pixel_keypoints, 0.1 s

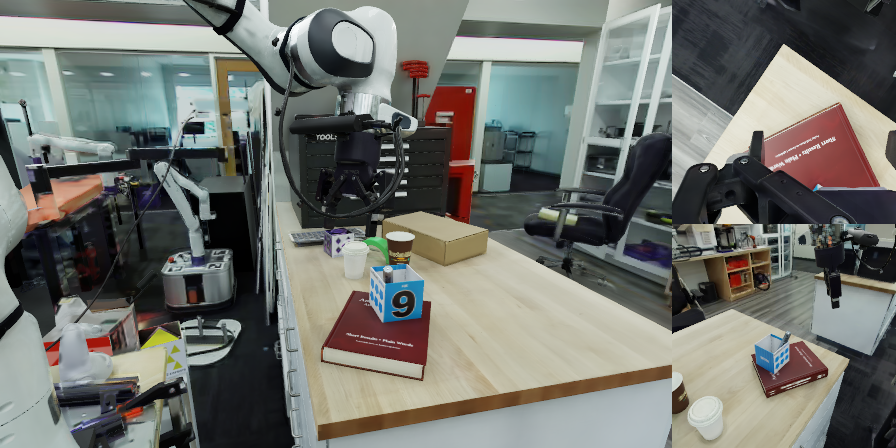R 21 15 599, -12 99 7, -72 -13 68, 88. Camera 464, -1 -96 -28

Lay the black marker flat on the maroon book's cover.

R537419585556523585504512558
